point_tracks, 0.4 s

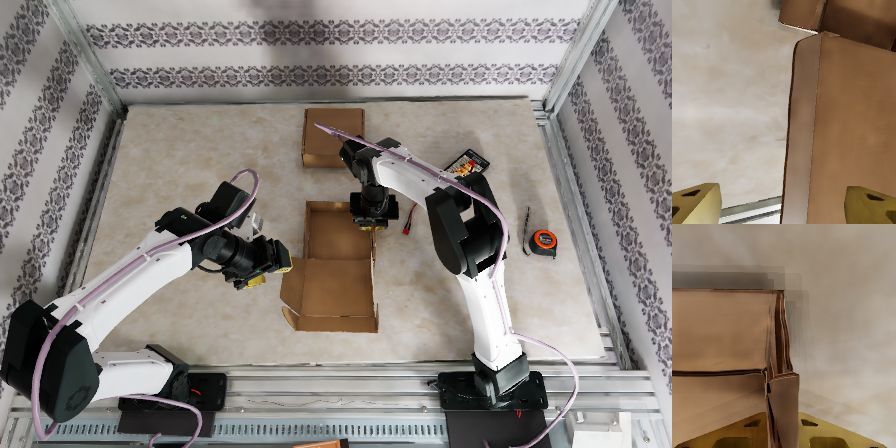R 83 6 1079, 2 51 86, 100 1 -3, 5. L -120 93 910, 49 37 79, 84 -43 -32, 50. Camera 966, -2 -50 -87
0: (375.2, 196.6, 0.976)
1: (367.0, 226.5, 1.079)
2: (378.3, 226.6, 1.078)
10: (231.3, 252.5, 0.815)
11: (287.8, 265.6, 0.898)
12: (258.5, 280.1, 0.921)

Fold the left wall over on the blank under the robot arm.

0: (375.2, 196.7, 0.976)
1: (368.2, 226.5, 1.079)
2: (377.1, 226.6, 1.078)
10: (236.7, 264.8, 0.843)
11: (294.1, 269.9, 0.923)
12: (267.4, 284.0, 0.952)
